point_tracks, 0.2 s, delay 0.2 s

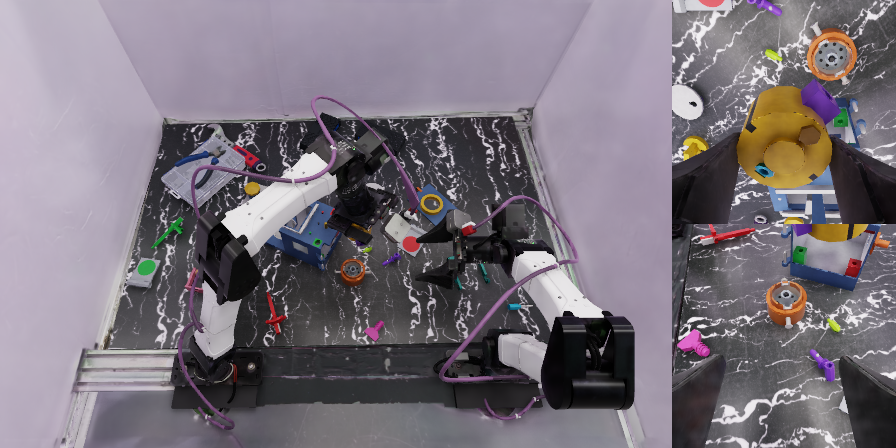R 186 72 897, -97 1 24, 12 -86 50, 85. L 49 -2 888, 34 54 77, -57 77 -29, 60. Camera 962, -1 -50 -87
0: (479.2, 257.7, 0.867)
1: (420.9, 279.3, 0.870)
2: (421.6, 236.1, 0.923)
10: (340.2, 189.4, 0.796)
11: (348.3, 237.6, 0.876)
12: (369.0, 209.2, 0.899)

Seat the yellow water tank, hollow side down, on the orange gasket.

0: (479.2, 257.8, 0.867)
1: (420.9, 279.5, 0.870)
2: (421.6, 236.1, 0.923)
10: (344.0, 210.7, 0.835)
11: (354.3, 252.4, 0.913)
12: (366.6, 241.0, 0.923)
